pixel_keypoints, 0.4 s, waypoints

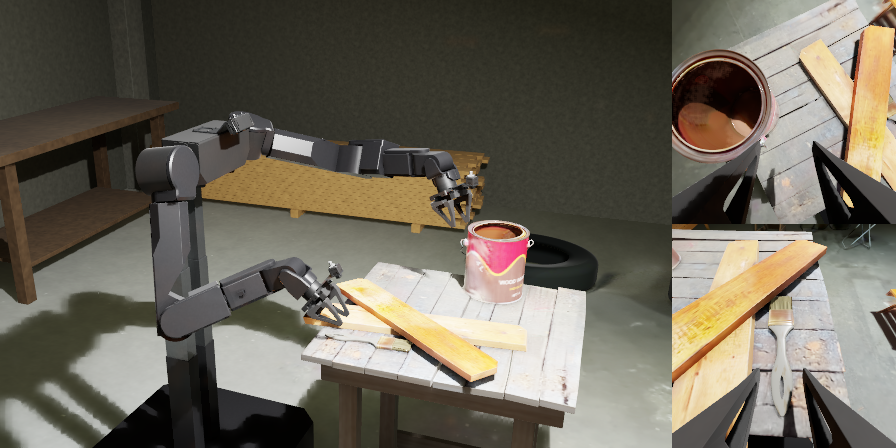R 14 233 1760, 75 66 -4, -33 33 -88, 49. L 342 -9 1944, 33 94 -5, -74 22 -63, 59. Base. Camera 888, 0 -94 -34

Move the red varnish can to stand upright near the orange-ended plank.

R470591500511628502501648498 L618436498623502496642491499 B500500500
